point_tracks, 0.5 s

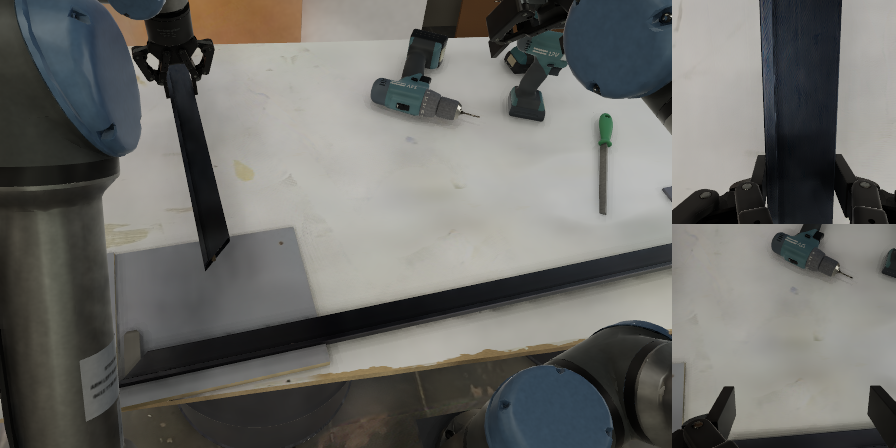R 231 -211 628, -16 17 97, 98 -10 18, 88. L -289 -252 970, -9 61 79, 95 -20 25, 45. Camera 763, 9 -60 -79
0: (590.4, -12.1, 0.511)
1: (485.9, 50.9, 0.618)
2: (567.1, 47.0, 0.637)
10: (170.2, 31.4, 0.875)
11: (198.7, 87.0, 0.978)
12: (163.0, 91.5, 0.962)

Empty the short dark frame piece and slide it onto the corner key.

10: (170.3, 31.1, 0.876)
11: (187.7, 88.3, 0.973)
12: (174.2, 89.6, 0.968)
